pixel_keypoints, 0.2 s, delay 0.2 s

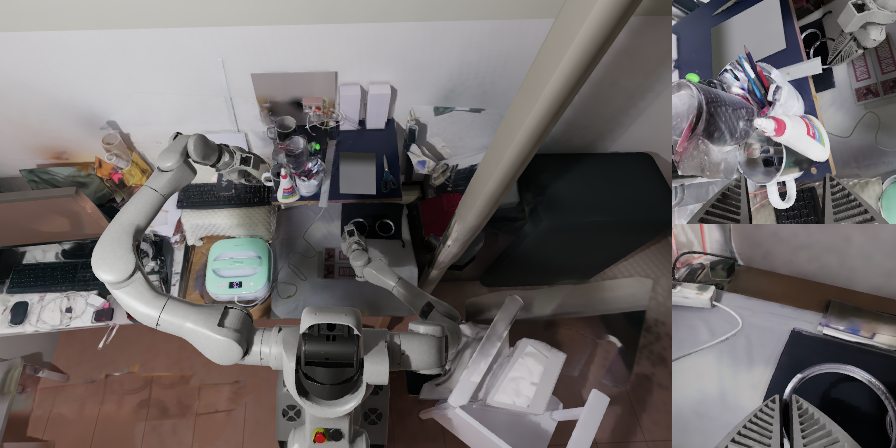R 56 32 1674, -11 -36 93, 96 -28 1, 6. L -254 -174 1282, 35 7 93, -15 99 -2, 58. Camera 1597, 0 -49 -87

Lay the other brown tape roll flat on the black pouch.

R519522532514507530516507530 L405412500424442500427404500
